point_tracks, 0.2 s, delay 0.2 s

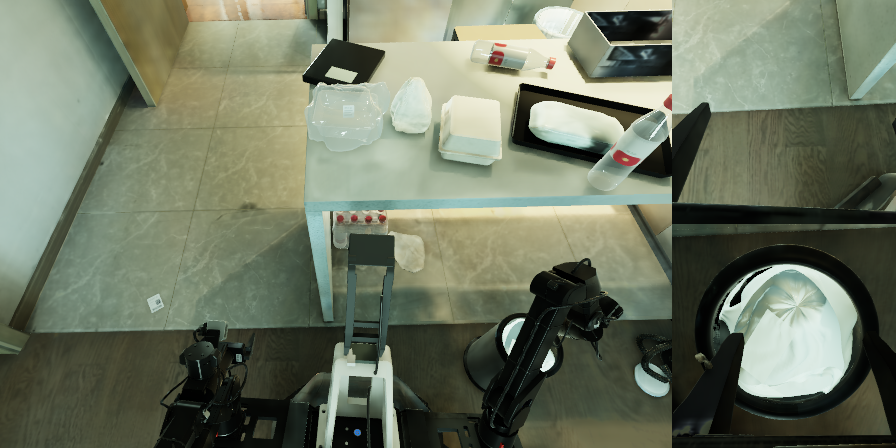R 620 291 1056, 0 17 98, 100 1 0, 65. L -267 281 920, 7 -40 92, 100 6 -5, 101. Camera 1477, -1 -54 -84
0: (572.0, 326.5, 0.937)
1: (531.2, 322.1, 1.056)
2: (559.8, 322.2, 1.056)
10: (215.0, 368.7, 0.810)
11: (255.7, 334.8, 0.917)
12: (209.6, 331.2, 0.922)

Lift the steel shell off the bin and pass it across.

0: (588.7, 339.2, 0.939)
1: (546.3, 333.3, 1.057)
2: (574.7, 333.3, 1.057)
